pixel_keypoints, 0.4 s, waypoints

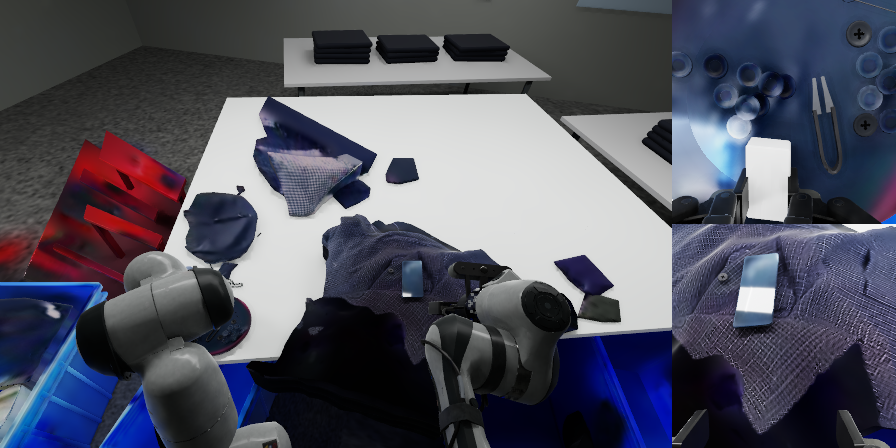R 289 215 776, -1 28 96, 100 9 -2, 89. L -490 371 1103, -1 69 72, 79 45 -42, 29. Camera 1096, 2 -69 -72

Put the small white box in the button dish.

R638629500594627500641634500 L352635511364662516360657505
